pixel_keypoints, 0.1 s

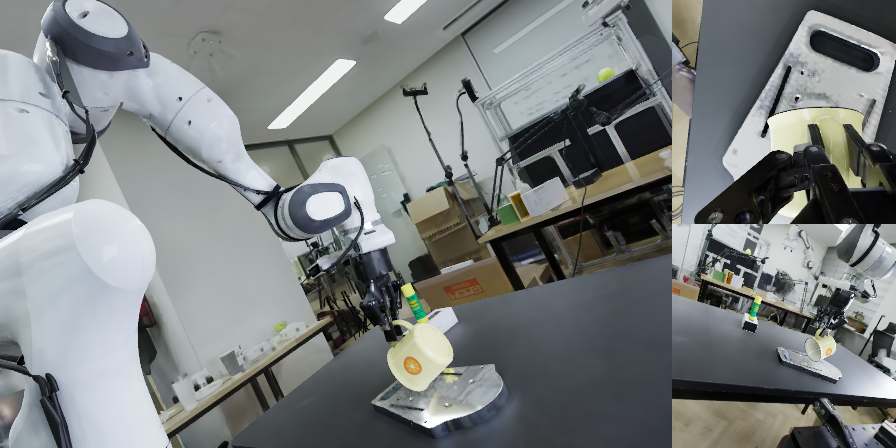R 110 208 749, 30 95 3, 51 -19 84, 17. Camera 335, -44 -90 6

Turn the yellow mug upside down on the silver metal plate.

R522581522550666514553660494
